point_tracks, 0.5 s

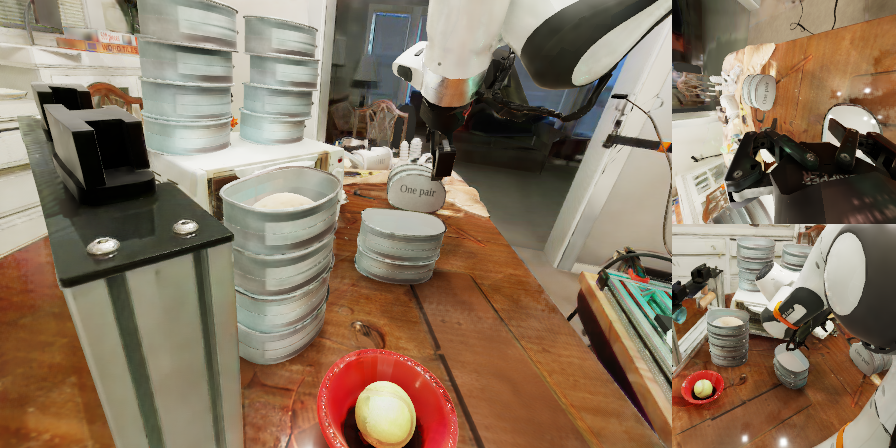R 189 -124 629, 13 46 88, -3 88 -46, 88. Camera 363, 10 -89 -44
0: (443.7, 112.3, 0.524)
1: (431.0, 138.4, 0.654)
2: (437.2, 183.0, 0.603)

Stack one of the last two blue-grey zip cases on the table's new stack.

0: (446.2, 104.9, 0.616)
1: (435.6, 140.9, 0.742)
2: (441.7, 172.3, 0.672)
